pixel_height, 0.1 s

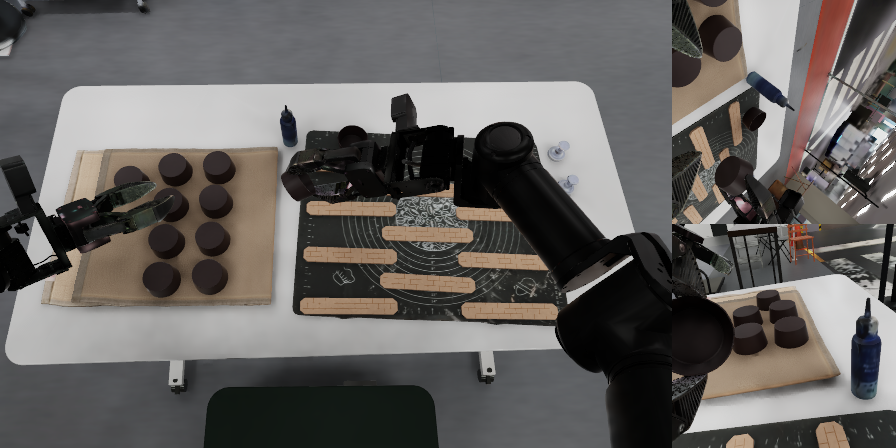R -49 721 372, -84 53 11, 51 84 -16, 61. L -265 710 347, 77 29 57, 62 -55 -56, 79. Camera 854, 2 93 38, 100 -2 0

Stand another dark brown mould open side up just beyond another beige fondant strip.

R310177122511496484489 L157183135497502518501
